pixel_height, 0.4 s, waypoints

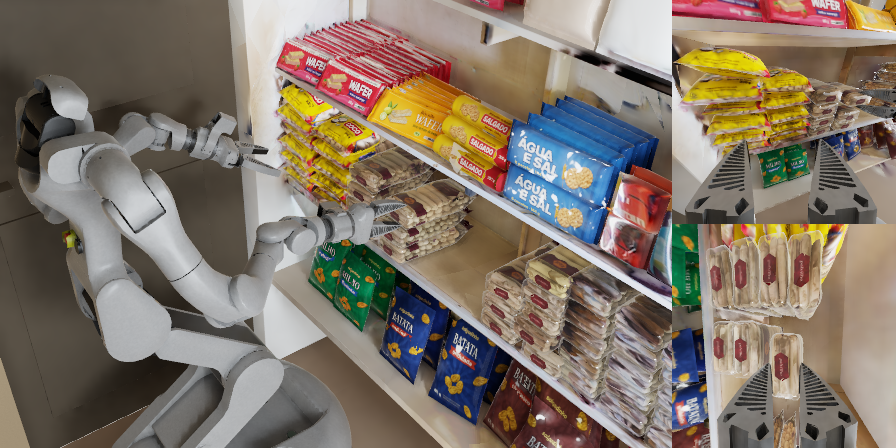R 162 1149 1723, 78 22 58, 17 -98 13, 49. L -185 1119 1947, 84 45 30, 33 0 -94, 119. Base. Camera 1308, 0 56 83, 100 0 0

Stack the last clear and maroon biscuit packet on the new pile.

R395214154500500500494 L271162189500500500500
